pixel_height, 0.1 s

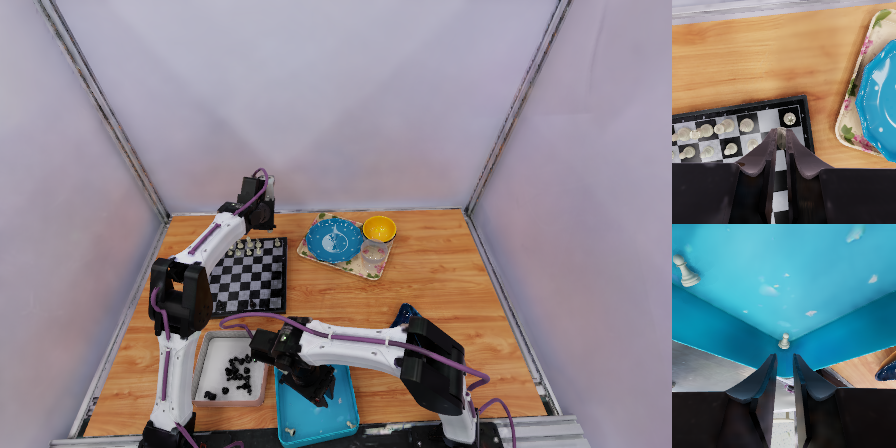R -16 803 193, 9 99 -8, 55 1 83, 15. L -204 751 682, 7 68 73, 100 -2 -7, 8. Camera 886, 1 74 67, 100 -1 0

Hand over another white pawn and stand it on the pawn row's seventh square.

R330401087498500493501 L265226112502492502494
